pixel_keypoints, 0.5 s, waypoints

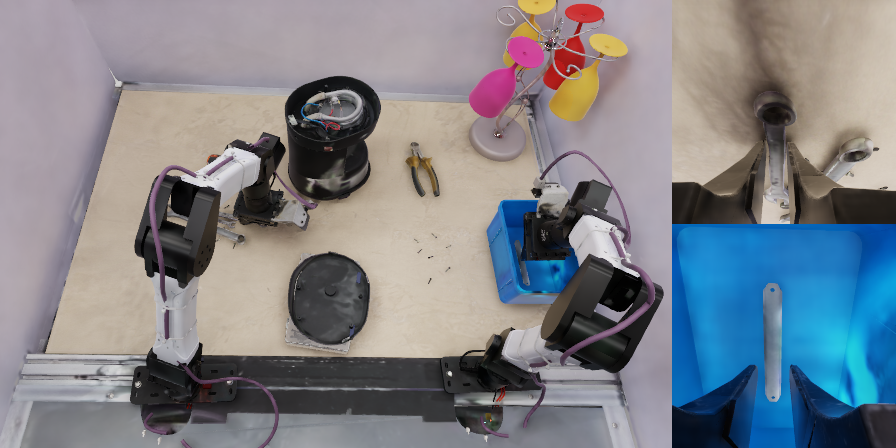R 431 67 1012, -5 10 99, 100 0 5, 25. L -206 -13 1061, -6 47 88, -21 86 -47, 14. Camera 956, 5 -46 -88

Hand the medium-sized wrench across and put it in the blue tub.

R748508379699516392717516395 L405435408421492414422481411
